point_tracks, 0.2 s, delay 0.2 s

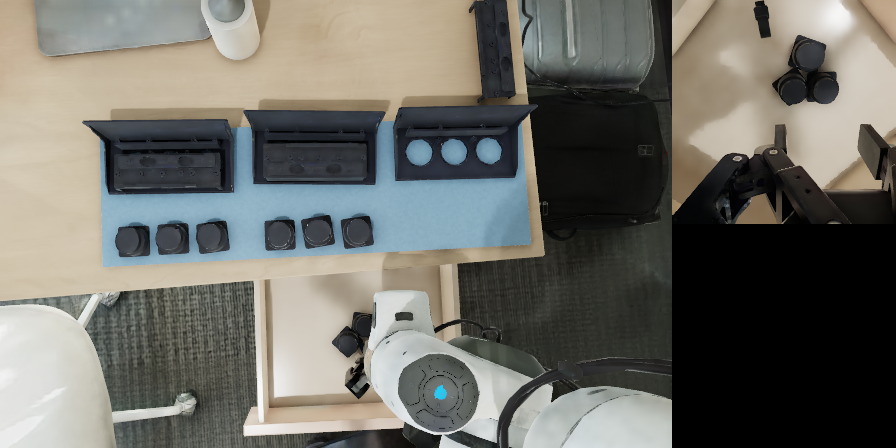R 61 183 839, -9 9 99, -69 71 -13, 56. Camera 793, 4 -7 -100
0: (391.3, 357.0, 0.720)
1: (393.2, 326.8, 0.844)
2: (358.8, 363.8, 0.834)

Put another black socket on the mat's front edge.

0: (396.0, 367.7, 0.797)
1: (400.8, 343.0, 0.921)
2: (363.5, 370.8, 0.911)
